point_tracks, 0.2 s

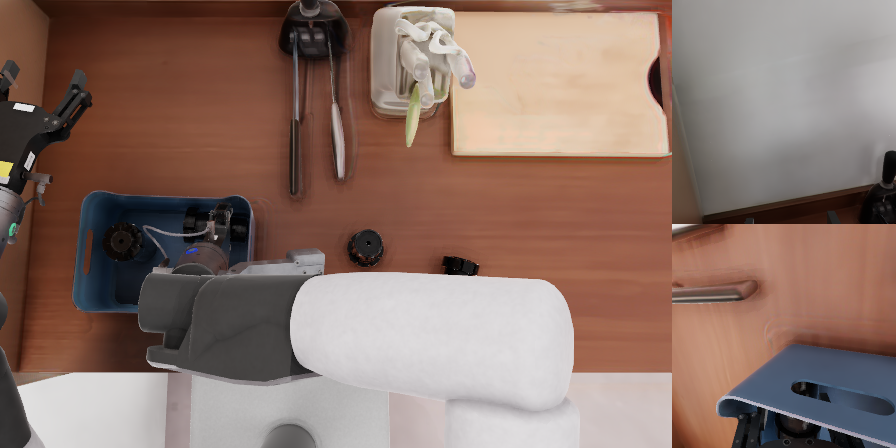R -162 10 791, -6 -28 96, -12 96 27, 49. L -320 -159 593, 16 -91 38, 99 16 -2, 70. Camera 849, 0 -16 -99
0: (211.8, 258.9, 0.676)
1: (226.5, 208.5, 0.782)
2: (223.7, 253.3, 0.801)
10: (0.0, 174.5, 0.547)
11: (83.7, 84.8, 0.592)
12: (3.2, 71.7, 0.594)

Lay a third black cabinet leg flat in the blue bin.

0: (202.1, 259.4, 0.628)
1: (218.9, 204.8, 0.734)
2: (215.9, 253.4, 0.753)
